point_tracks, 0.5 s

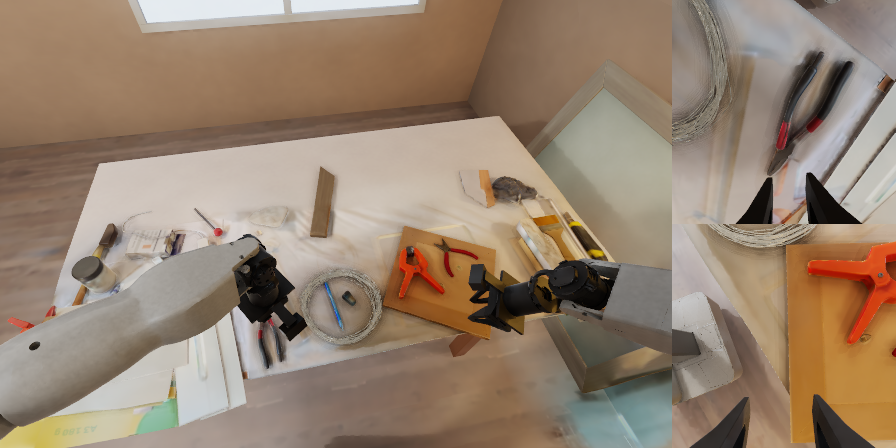R 292 179 697, -46 38 80, 36 -74 56, 38. L -140 186 708, -1 60 80, -72 55 -42, 19. Base. Head 0 53. Camera 816, 0 -60 -80
0: (528.3, 298.0, 0.601)
1: (473.4, 321.9, 0.681)
2: (477.0, 297.2, 0.714)
10: (260.8, 285.8, 0.612)
11: (263.0, 317.3, 0.700)
12: (277.7, 305.1, 0.717)
base: (0.000, 0.000, 0.000)
head: (-0.001, 0.921)

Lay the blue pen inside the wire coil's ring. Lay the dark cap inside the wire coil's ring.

0: (528.3, 298.1, 0.601)
1: (473.4, 322.2, 0.681)
2: (477.1, 297.1, 0.714)
10: (262.4, 285.6, 0.612)
11: (264.3, 317.4, 0.700)
12: (279.6, 304.6, 0.717)
base: (0.000, 0.000, 0.001)
